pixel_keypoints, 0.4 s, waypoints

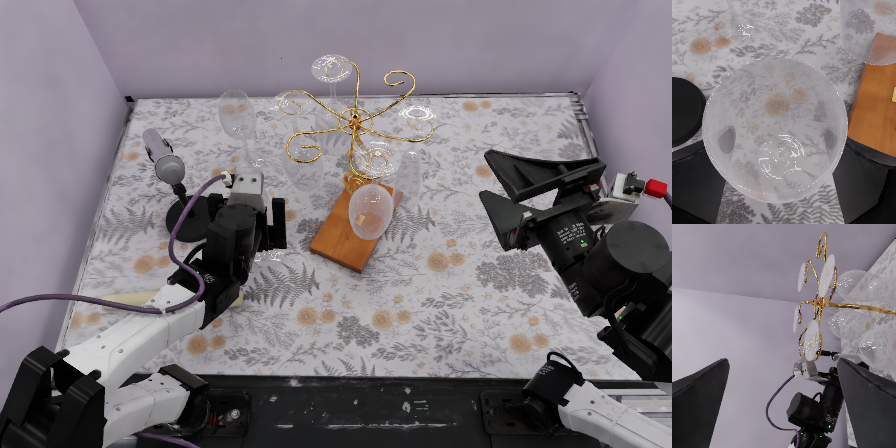R 204 -58 636, -30 -82 50, 18 46 87, 89. L -145 -14 932, 9 -61 79, 100 6 -6, 75. Camera 934, -3 -52 -86

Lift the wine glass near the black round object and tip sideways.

R706551500663392497655465503 L389548304437463306395483340
